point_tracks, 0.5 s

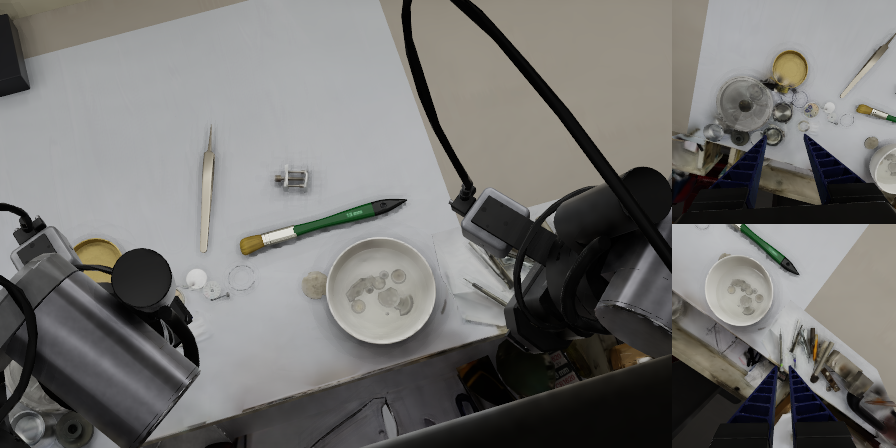R 174 65 846, -22 13 97, 57 -78 24, 18. L -186 113 831, -15 9 98, 80 -58 18, 56. Camera 884, 0 -30 -95
0: (588.9, 285.2, 0.731)
1: (514.6, 310.9, 0.842)
2: (536.3, 278.0, 0.851)
10: (120.0, 354.8, 0.713)
11: (165.1, 323.6, 0.837)
12: (95.1, 374.0, 0.824)

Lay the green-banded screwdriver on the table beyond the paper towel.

0: (586.4, 285.7, 0.731)
1: (514.2, 313.3, 0.842)
2: (534.6, 281.0, 0.851)
10: (110.6, 387.4, 0.704)
11: (153.4, 349.9, 0.829)
12: (85.7, 407.4, 0.814)
